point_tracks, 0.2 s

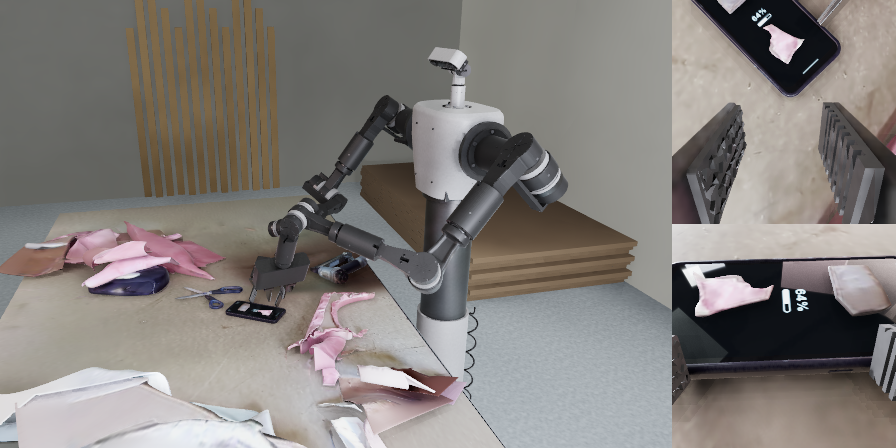R -221 236 1835, -28 81 -52, -94 -12 32, 80. L -170 198 1673, -21 69 70, 90 -15 42, 35. Camera 874, 0 -94 -34
0: (277.4, 267.5, 1.898)
1: (279.3, 302.8, 1.819)
2: (250.2, 297.7, 1.851)
10: (281.9, 267.3, 1.589)
11: (284.7, 292.4, 1.684)
12: (266.6, 296.3, 1.661)

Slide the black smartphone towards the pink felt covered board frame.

0: (275.6, 269.1, 1.885)
1: (277.4, 304.7, 1.806)
2: (248.0, 299.4, 1.837)
10: (281.7, 268.4, 1.588)
11: (284.7, 293.4, 1.684)
12: (266.6, 297.2, 1.661)
